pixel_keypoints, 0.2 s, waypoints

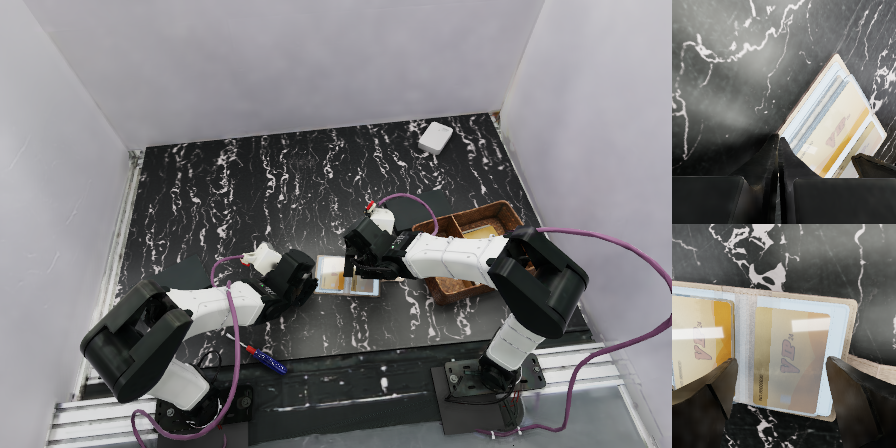R 66 108 947, -17 2 98, 98 7 17, 68. L -60 141 947, 14 -14 98, 60 -78 -20, 0. Camera 891, -2 -54 -84

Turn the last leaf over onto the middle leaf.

R541575504509566503547569504 L463614505476586505471595505
